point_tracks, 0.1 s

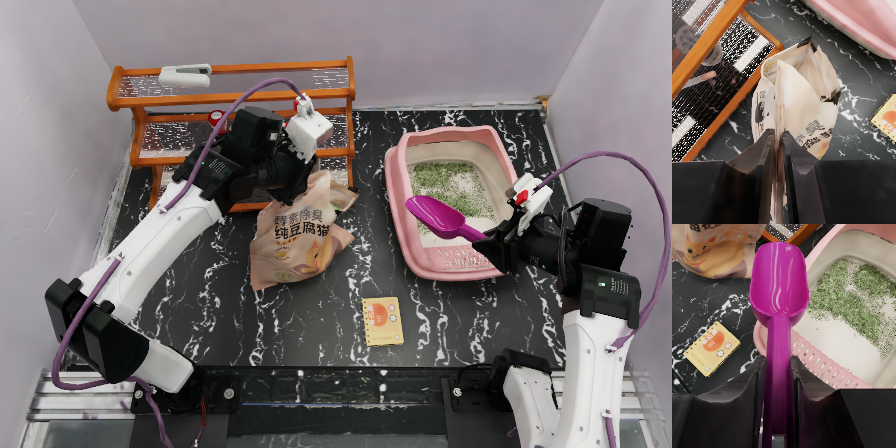R 252 25 775, -64 -35 69, 71 -61 35, 20. L -62 -75 834, 52 -14 84, 70 64 -33, 8. Camera 934, -1 -51 -86
0: (551.0, 268.3, 0.693)
1: (476.3, 246.2, 0.768)
2: (490.5, 231.6, 0.782)
10: (258.8, 188.2, 0.733)
11: (307.2, 188.0, 0.830)
12: (297.0, 178.8, 0.839)

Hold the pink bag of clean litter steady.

0: (551.1, 268.2, 0.693)
1: (480.0, 242.5, 0.772)
2: (487.0, 235.2, 0.779)
10: (252.9, 182.7, 0.718)
11: (305.2, 173.3, 0.808)
12: (297.7, 166.5, 0.814)
